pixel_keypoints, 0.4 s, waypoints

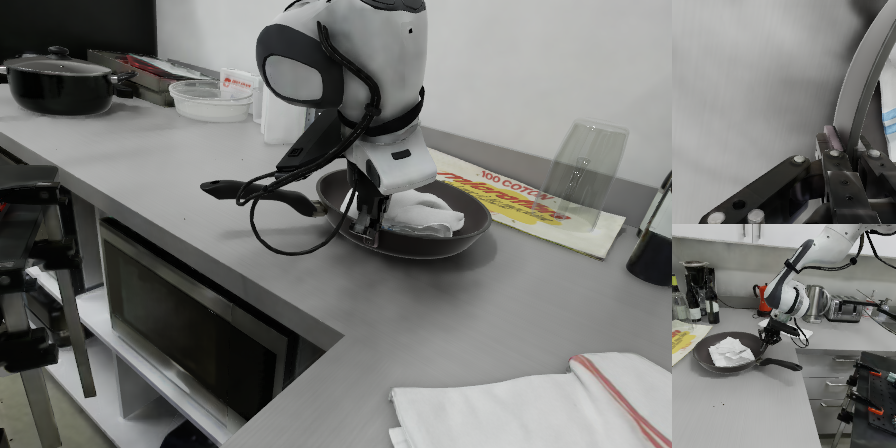R 56 19 619, 2 67 74, 41 -68 60, 6. Camera 312, 14 -89 -43

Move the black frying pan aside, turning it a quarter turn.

R549379471537483481539469476
